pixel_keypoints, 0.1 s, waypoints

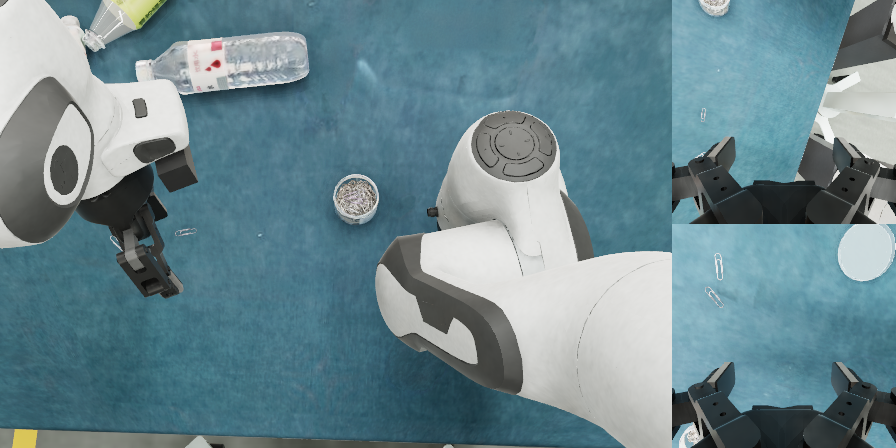R 146 33 965, 0 30 95, 10 95 -30, 85. L -170 26 788, 21 52 83, 28 78 -56, 85. Camera 1013, 0 -27 -96

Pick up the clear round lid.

R661527490637499492647631493 L301424519363593513343473515
